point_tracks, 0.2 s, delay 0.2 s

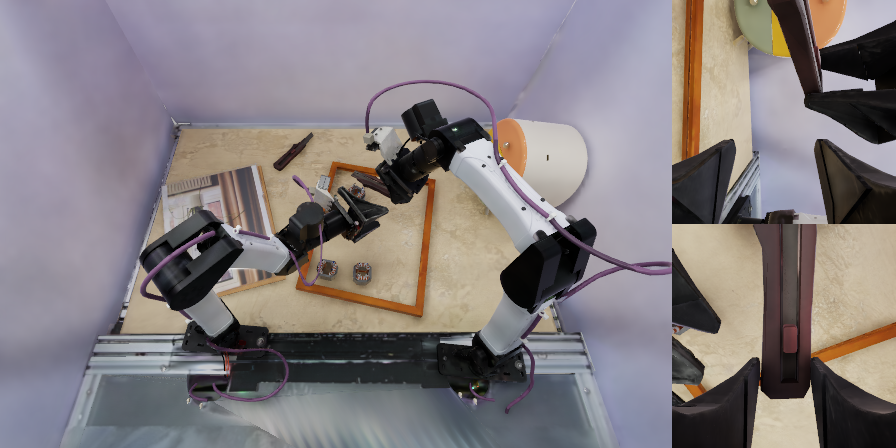R 148 -75 785, -37 20 91, 59 -71 39, 35. L 100 -19 789, 81 -44 39, 17 -46 -87, 58. Camera 856, 0 -48 -88
0: (429.3, 176.2, 0.676)
1: (391.7, 200.5, 0.774)
2: (403.6, 185.1, 0.796)
10: (337.1, 238.9, 0.743)
11: (382.1, 208.0, 0.755)
12: (373.0, 223.7, 0.823)

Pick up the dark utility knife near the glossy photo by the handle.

0: (431.6, 179.4, 0.675)
1: (399.6, 200.4, 0.781)
2: (403.9, 194.8, 0.789)
10: (308.2, 216.4, 0.757)
11: (355.4, 196.2, 0.790)
12: (340.8, 208.8, 0.855)
